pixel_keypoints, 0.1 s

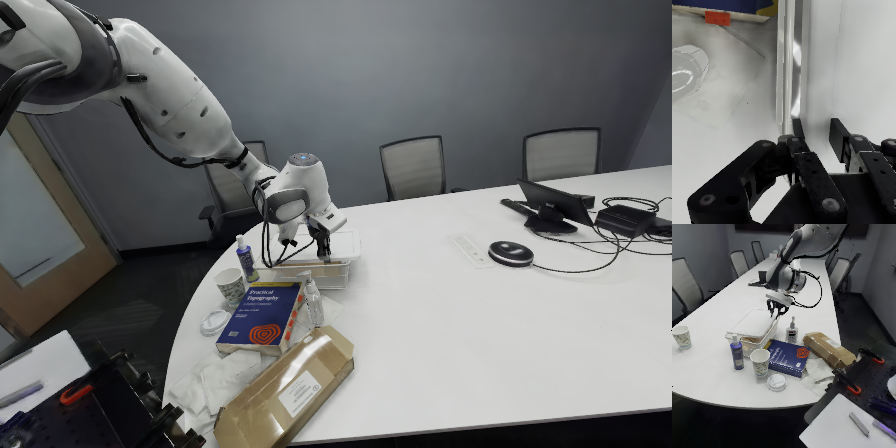R -28 103 786, 12 73 67, 2 -68 73, 29. Camera 587, -10 -88 -46

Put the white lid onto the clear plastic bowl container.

R475506473483550493484541467
